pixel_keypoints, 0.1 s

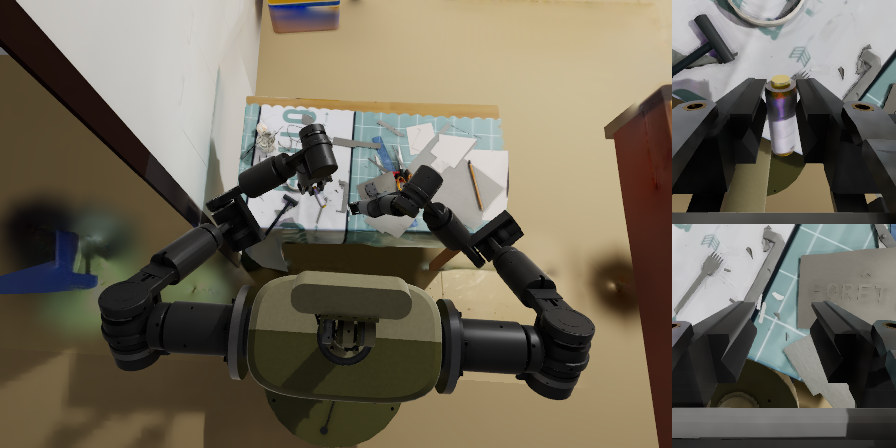R 84 -63 1226, -19 -8 98, 93 -34 15, 37. L -60 -103 1236, -3 26 96, 90 -42 14, 19. Camera 1257, 1 -30 -96

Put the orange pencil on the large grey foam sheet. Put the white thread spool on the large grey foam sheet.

R517478492496477491516464492 L479424500482445499476449501
